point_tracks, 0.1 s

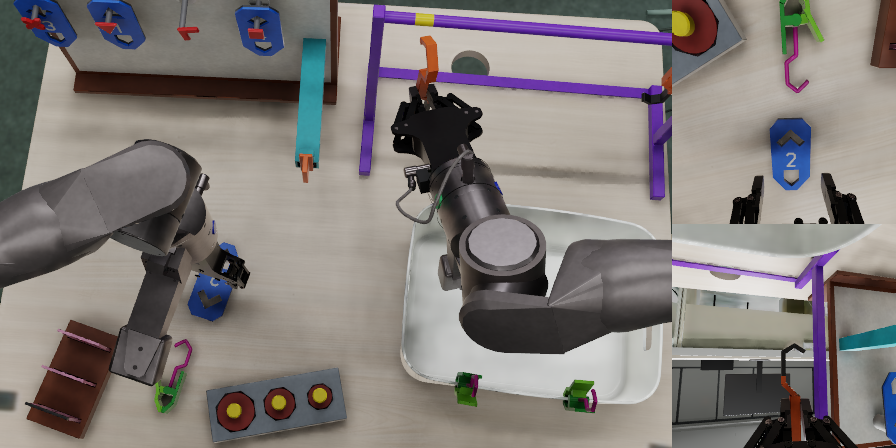R 90 -132 855, -16 -68 71, -98 18 -5, 10. L -144 54 945, 0 28 96, -95 -29 9, 54. Camera 975, 0 -28 -96
0: (453.7, 170.4, 0.770)
1: (437.2, 93.5, 0.856)
2: (409.2, 98.6, 0.854)
10: (191.8, 243.8, 0.830)
11: (179.3, 261.6, 0.948)
12: (240.2, 280.9, 0.941)

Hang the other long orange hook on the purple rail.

0: (452.2, 161.1, 0.768)
1: (430.8, 85.3, 0.853)
2: (411.8, 88.7, 0.852)
10: (191.6, 243.9, 0.830)
11: (179.0, 261.7, 0.948)
12: (240.5, 281.2, 0.941)
